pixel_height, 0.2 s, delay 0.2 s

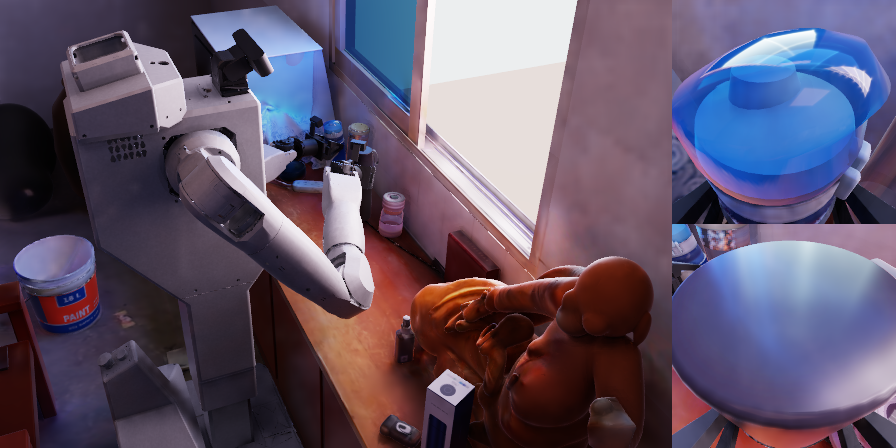R 77 1112 1887, 31 50 81, 94 0 -35, 64. L -6 1170 2204, 79 18 58, 60 -6 -80, 70. Camera 1293, 0 56 83, 100 0 0

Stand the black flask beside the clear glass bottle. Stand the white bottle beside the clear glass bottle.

R362160190501499499493 L334144122500500500514
